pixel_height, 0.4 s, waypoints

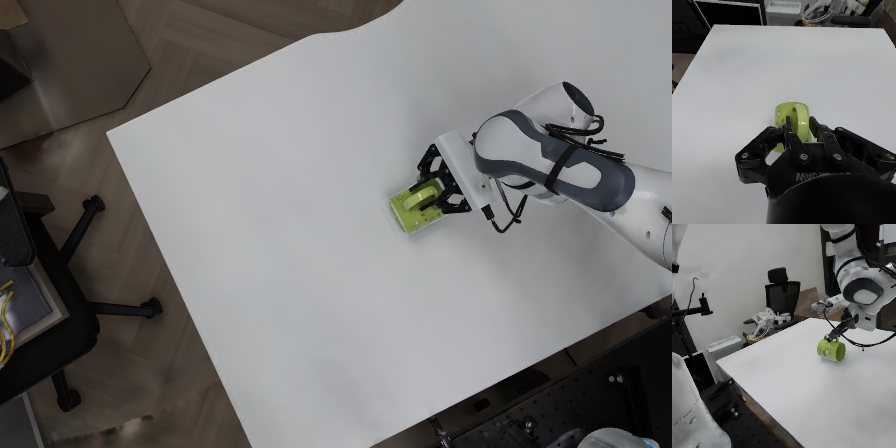R 155 1152 164, -59 73 -33, -48 1 88, 39. Camera 1249, 0 100 10, 100 0 0

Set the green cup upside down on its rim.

R427199112522499459499
